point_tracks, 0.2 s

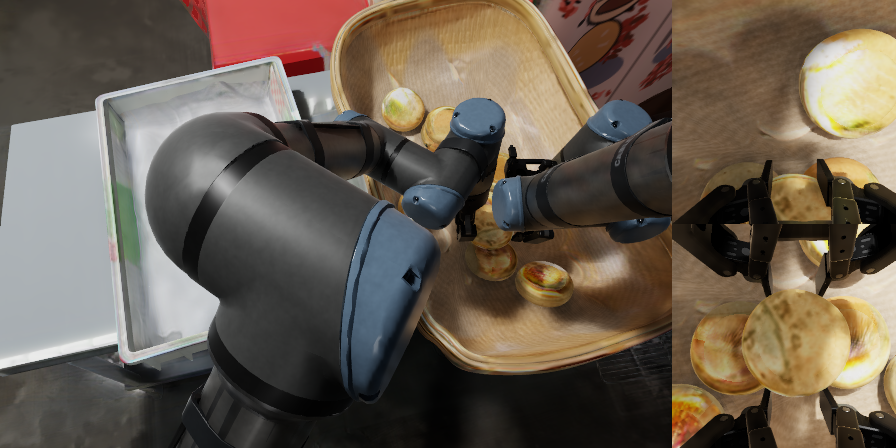R 354 5 933, -16 48 86, 3 -87 49, 48. L 248 3 936, 15 48 86, 4 -87 48, 45. Camera 894, -1 -45 -89
0: (549.1, 194.2, 0.830)
1: (518.2, 241.9, 0.916)
2: (513.0, 211.9, 0.950)
10: (466.6, 192.7, 0.833)
11: (459.8, 211.4, 0.952)
12: (462.7, 240.0, 0.921)

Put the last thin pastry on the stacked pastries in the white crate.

0: (553.5, 188.0, 0.812)
1: (521.4, 237.3, 0.899)
2: (515.9, 206.7, 0.933)
10: (470.6, 185.9, 0.813)
11: (463.4, 205.8, 0.932)
12: (466.5, 234.8, 0.901)
